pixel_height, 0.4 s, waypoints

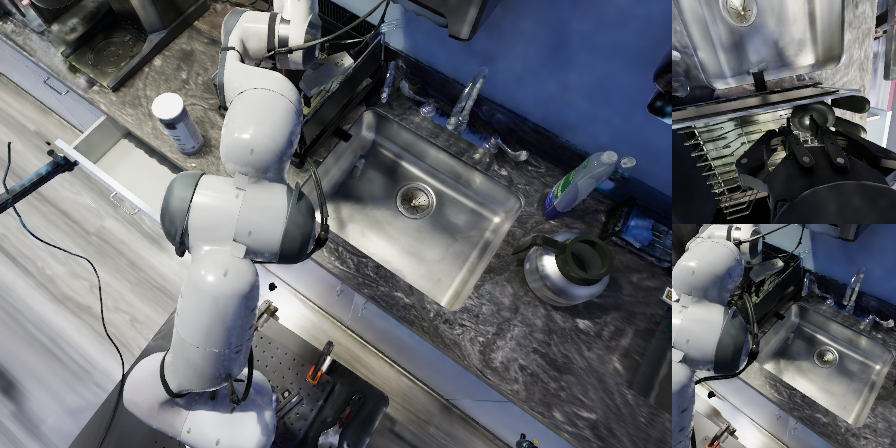R -90 900 662, -4 99 -11, -70 -10 -70, 37. Camera 1240, 0 93 36, 100 0 0

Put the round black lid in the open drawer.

R303110320492520507501
